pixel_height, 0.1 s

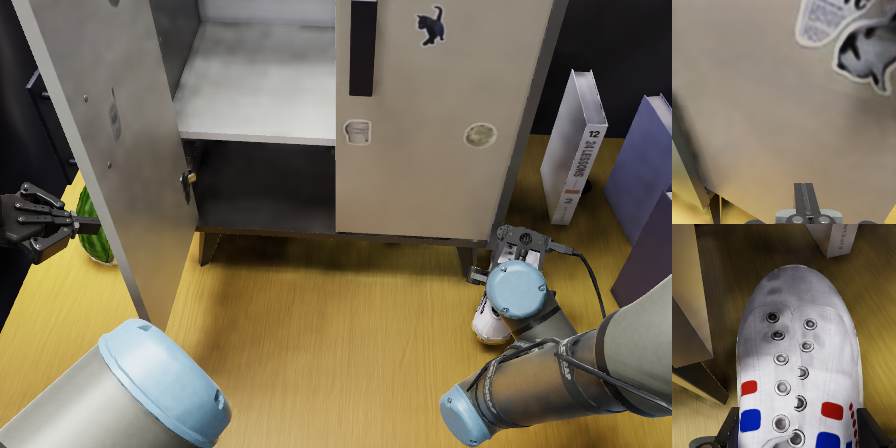R 305 979 703, 23 77 59, 93 0 -37, 72. L -328 691 593, 79 50 35, 40 0 -91, 0. Camera 1039, 0 76 65, 100 0 0

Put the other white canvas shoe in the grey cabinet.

R511286063500500500462 L090226348500500500500
